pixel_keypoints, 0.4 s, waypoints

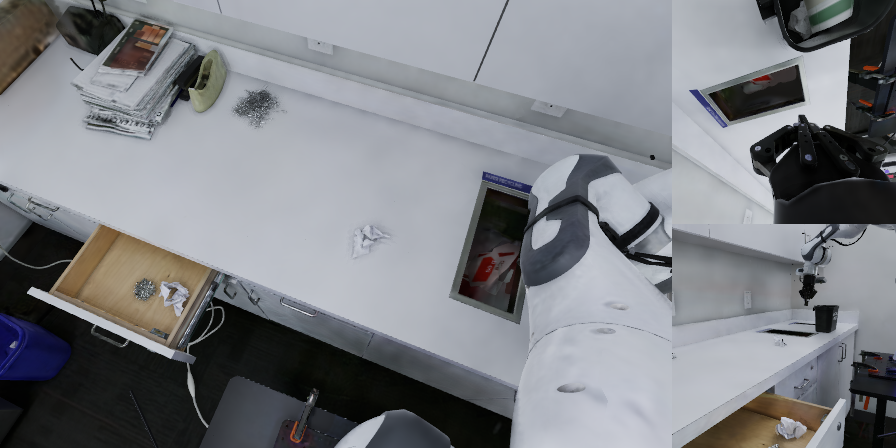R 362 74 716, -16 34 93, -63 69 -36, 0. Camera 867, -1 -43 -90

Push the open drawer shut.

R613495576598528561591535565
